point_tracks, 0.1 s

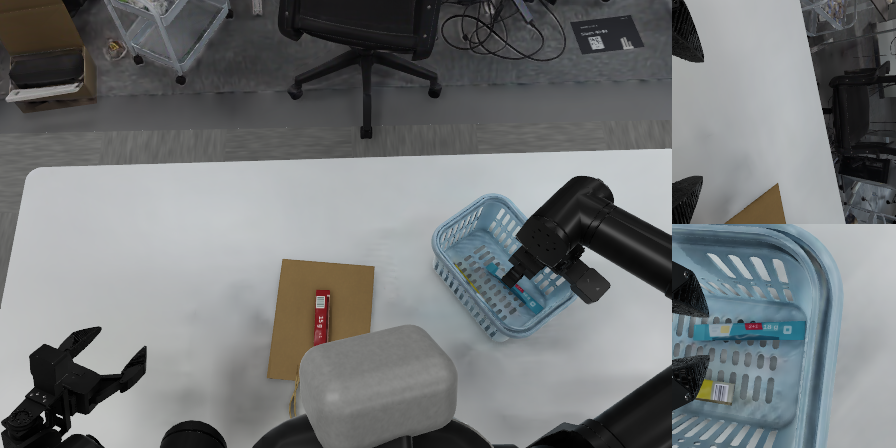R 375 102 1243, 4 34 94, -73 65 -20, 33. L -393 208 1116, 33 -48 81, 93 33 -18, 92. Camera 1295, -1 -38 -92
0: (532.3, 256.8, 1.130)
1: (525.2, 264.8, 1.248)
2: (508.2, 281.9, 1.237)
10: (82.5, 379.8, 1.019)
11: (152.0, 346.3, 1.106)
12: (99.9, 324.5, 1.126)

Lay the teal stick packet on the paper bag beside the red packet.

0: (530.6, 268.1, 1.174)
1: (523.9, 275.9, 1.292)
2: (508.0, 291.9, 1.281)
